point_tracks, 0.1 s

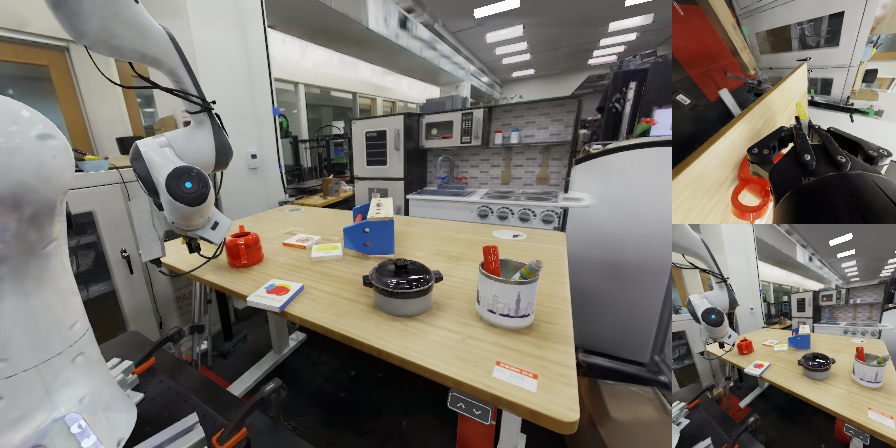R -398 31 779, -45 28 85, -33 -94 14, 14. Camera 331, -8 -96 -28
0: (189.1, 223.1, 0.677)
1: (190.0, 241.7, 0.777)
2: (186.8, 229.7, 0.781)

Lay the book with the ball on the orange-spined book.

0: (212.2, 193.0, 0.681)
1: (211.5, 212.2, 0.785)
2: (209.7, 205.3, 0.788)
